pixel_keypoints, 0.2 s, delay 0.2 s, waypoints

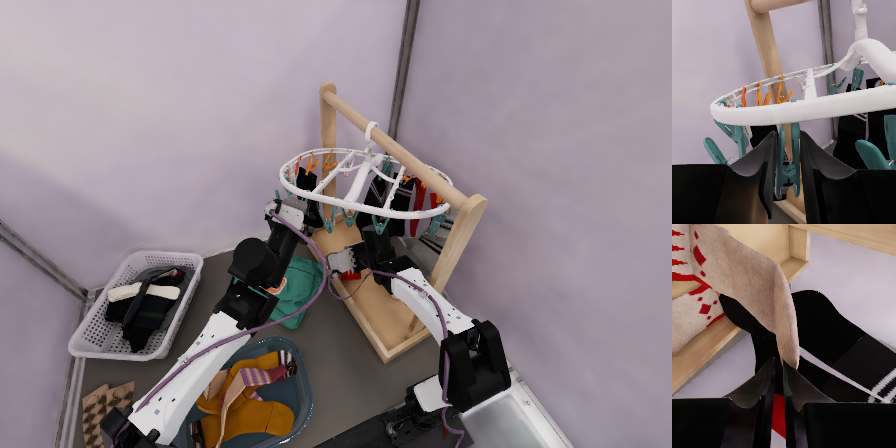R 90 64 904, -32 -12 94, -25 -95 -21, 4. L -73 -47 653, 32 -87 37, 94 33 -4, 17. Camera 916, 0 -68 -73

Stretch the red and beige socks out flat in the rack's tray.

R549550499531543498530536501 L446541499473472500461465499
